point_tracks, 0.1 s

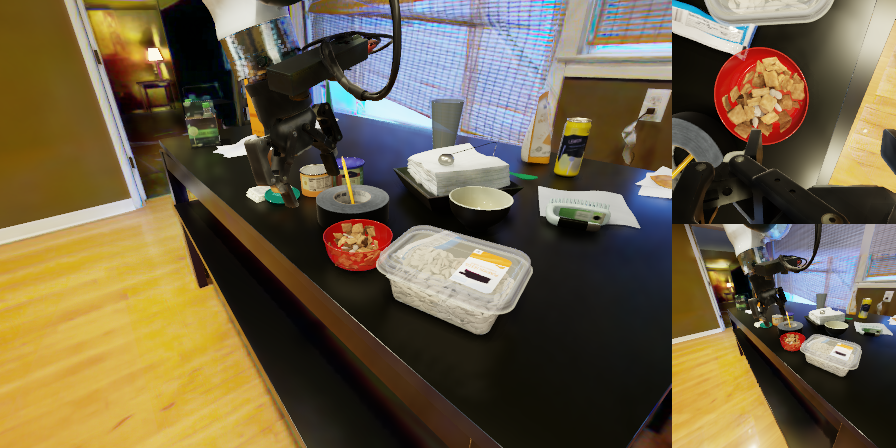R -31 -50 515, 30 83 47, -62 54 -57, 88. Camera 339, -5 -89 -45
0: (284.5, 109.1, 0.459)
1: (337.5, 172.9, 0.546)
2: (289.1, 208.8, 0.485)

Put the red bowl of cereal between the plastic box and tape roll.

done
